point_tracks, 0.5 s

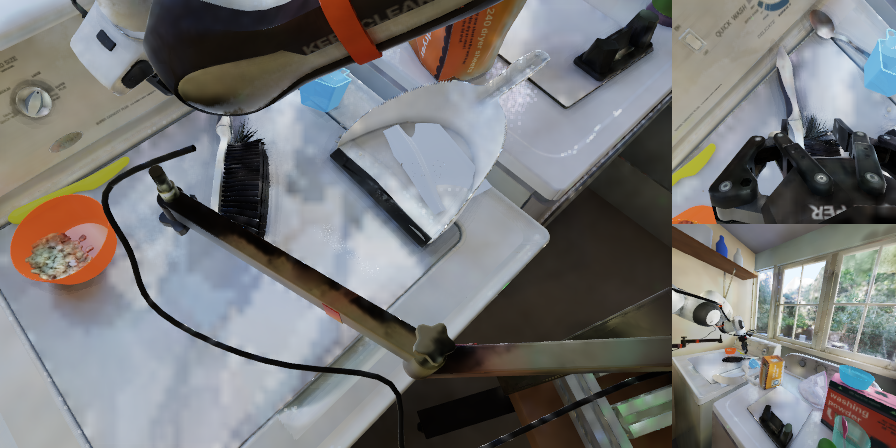R -154 -168 581, 3 16 99, 100 3 -3, 54. Camera 533, 0 -46 -89
0: (189.8, 49.7, 0.463)
1: (195.0, 99.2, 0.582)
2: (249.0, 100.4, 0.580)

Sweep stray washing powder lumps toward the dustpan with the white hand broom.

0: (187.4, 54.0, 0.465)
1: (186.7, 102.5, 0.582)
2: (241.5, 97.8, 0.586)
